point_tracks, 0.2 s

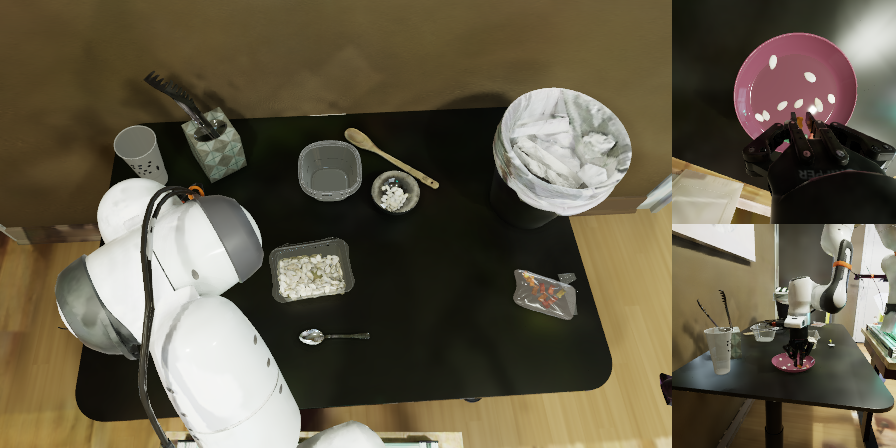R -361 127 1190, 0 45 89, 61 71 -36, 24. Camera 1137, 0 -45 -89
0: (171.4, 257.4, 1.082)
1: (181.8, 270.1, 1.197)
2: (190.9, 283.6, 1.182)

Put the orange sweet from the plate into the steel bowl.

0: (171.8, 257.6, 1.081)
1: (182.4, 270.7, 1.196)
2: (190.9, 283.5, 1.181)
